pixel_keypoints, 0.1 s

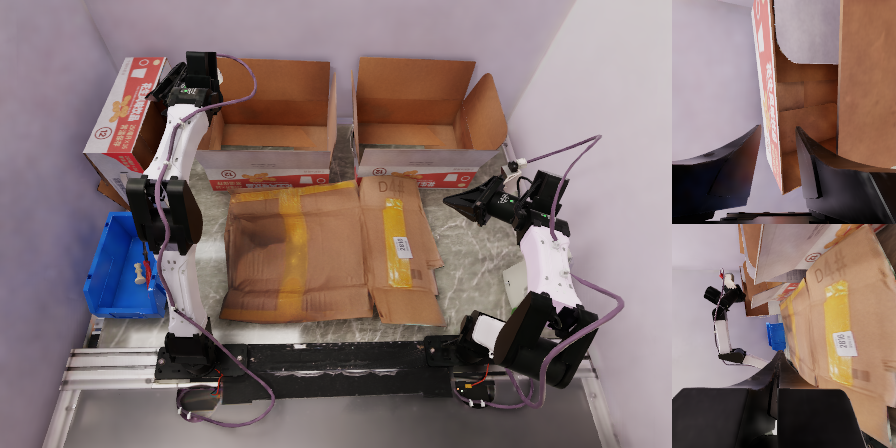R 257 -58 876, -70 -41 58, 30 56 77, 0. L -416 -289 923, -73 -29 61, 42 52 75, 48. Camera 943, 4 -50 -86

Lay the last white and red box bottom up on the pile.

L339331515321332506301300502
